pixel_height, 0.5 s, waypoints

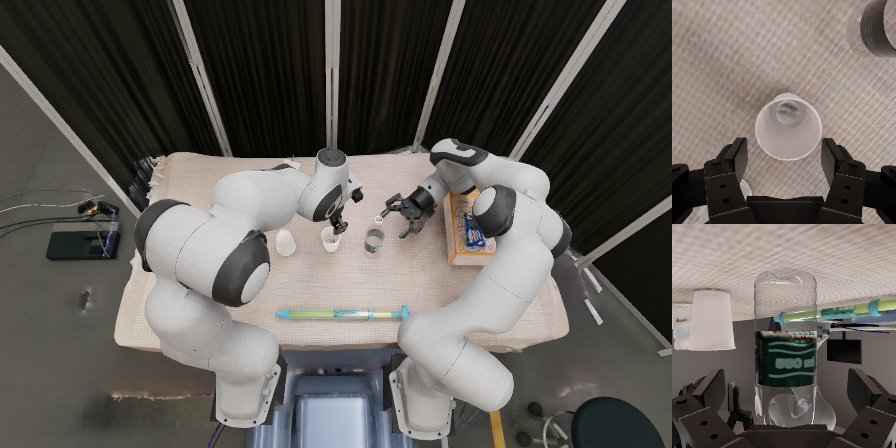R 191 1105 604, -75 24 -62, 63 0 -77, 85. L -6 1053 584, -1 100 0, 58 0 -81, 52. Camera 1200, 1 87 48, 100 -1 0

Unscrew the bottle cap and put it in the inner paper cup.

R392227096500500500499 L331217202500501499533
